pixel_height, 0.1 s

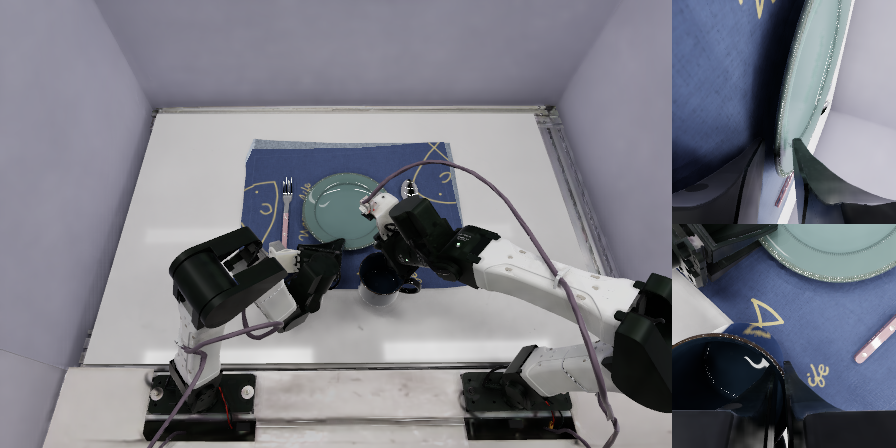R 108 755 350, -44 79 44, 70 -1 71, 7. L 4 838 424, 15 42 90, 8 -91 41, 22. Camera 858, 0 87 50, 100 0 0

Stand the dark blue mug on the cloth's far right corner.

R397242113500517501493 L337256029497499500499
